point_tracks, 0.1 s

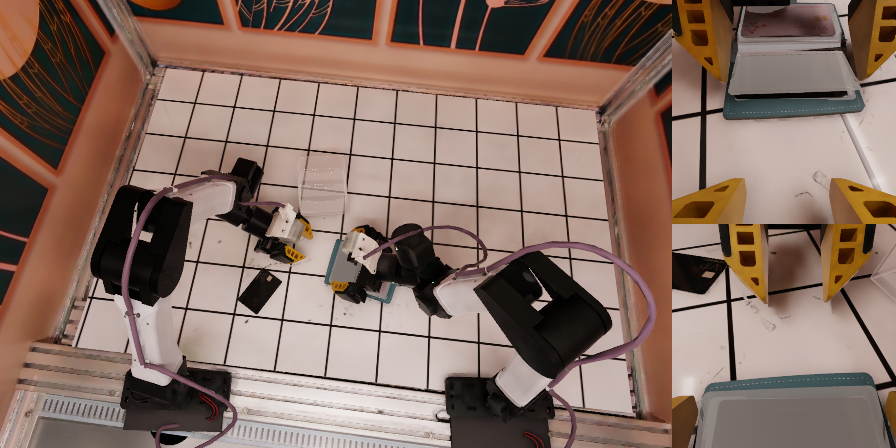R 15 79 875, -83 -7 55, 31 -88 36, 95. L -68 46 886, 81 45 38, -32 88 -36, 40. Camera 868, 1 -36 -93
0: (395.5, 268.9, 0.810)
1: (334.7, 287.2, 0.855)
2: (351.4, 237.1, 0.896)
10: (254.1, 220.2, 0.840)
11: (299.0, 258.7, 0.875)
12: (308.9, 233.4, 0.897)

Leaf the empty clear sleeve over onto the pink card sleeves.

0: (394.3, 264.7, 0.804)
1: (331.6, 281.3, 0.843)
2: (348.2, 231.5, 0.882)
10: (259.2, 220.9, 0.842)
11: (304.2, 259.0, 0.877)
12: (314.0, 233.6, 0.897)
